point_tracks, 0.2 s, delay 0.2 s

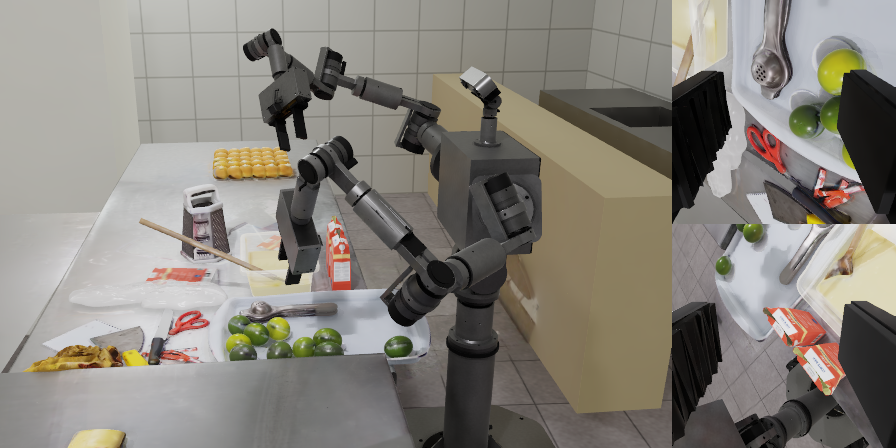R -106 -206 1810, 19 92 -34, -66 38 65, 54. L -95 86 1500, -18 61 77, 27 79 -55, 51. Camera 774, 0 -94 -34
0: (284.7, 97.1, 1.851)
1: (302.4, 132.6, 1.786)
2: (283.4, 146.3, 1.834)
10: (297.3, 231.1, 1.407)
11: (293.4, 281.2, 1.480)
12: (285.1, 252.6, 1.520)

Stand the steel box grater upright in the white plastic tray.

0: (284.8, 98.9, 1.850)
1: (302.7, 134.8, 1.786)
2: (283.7, 148.3, 1.835)
10: (299.7, 214.6, 1.362)
11: (293.5, 266.9, 1.435)
12: (283.1, 238.2, 1.472)
